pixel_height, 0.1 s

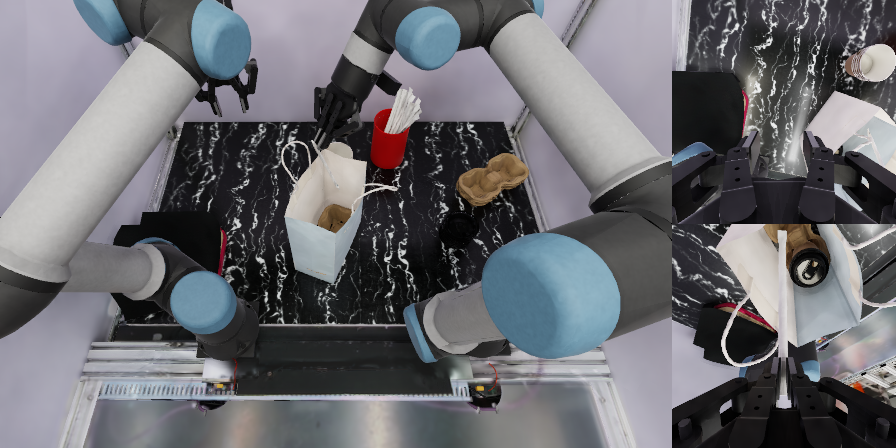R -28 548 523, -46 82 -35, 61 1 -79, 6. L -207 511 577, 0 100 0, 98 0 22, 40. Camera 941, 0 86 52, 100 0 0

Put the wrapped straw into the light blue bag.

R323169307500500500499 L230105430500500500500
